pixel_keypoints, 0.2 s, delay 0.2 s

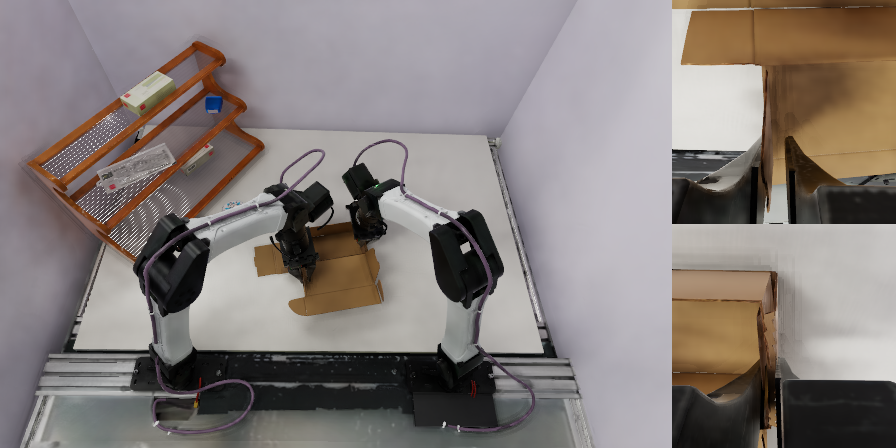R 70 45 1068, -12 27 96, 98 -14 16, 7. L -75 122 964, 7 55 83, 97 -23 7, 13. Camera 969, 5 -52 -85

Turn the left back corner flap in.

R538510497525531498532528496 L462535489478566493461573493
